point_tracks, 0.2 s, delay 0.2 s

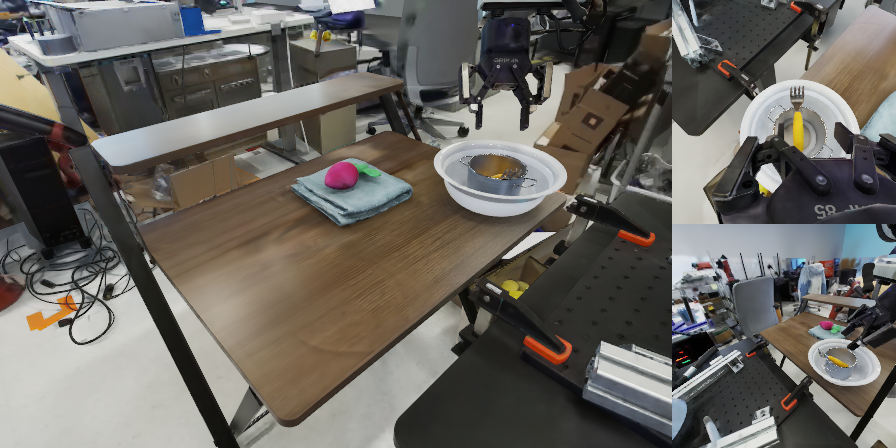R 270 -161 641, -6 100 -5, -99 -6 12, 67. Camera 381, -2 -82 -58
0: (505.3, 52.9, 0.646)
1: (530.1, 125.8, 0.636)
2: (474.6, 124.3, 0.646)

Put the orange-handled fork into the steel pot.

0: (514.5, 23.3, 0.618)
1: (547.8, 99.0, 0.606)
2: (476.0, 97.9, 0.619)
